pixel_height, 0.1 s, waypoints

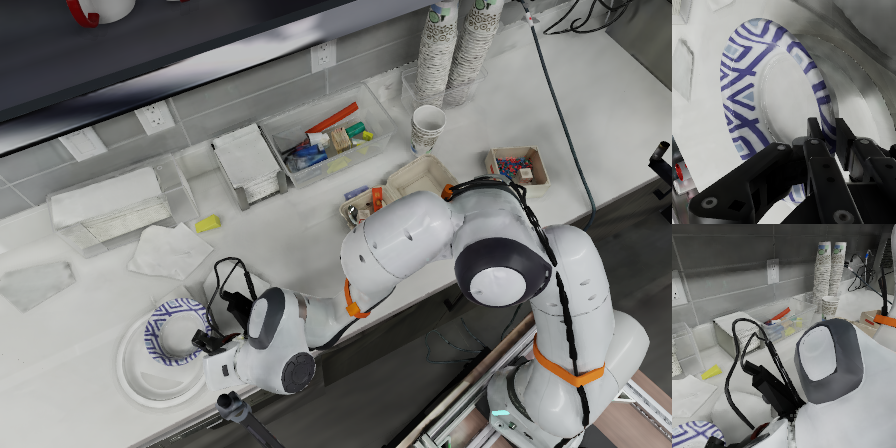R -289 1042 238, -68 67 29, 62 74 -27, 15. Camera 1119, 1 89 46, 100 -1 0

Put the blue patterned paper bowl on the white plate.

R192353072501492501499
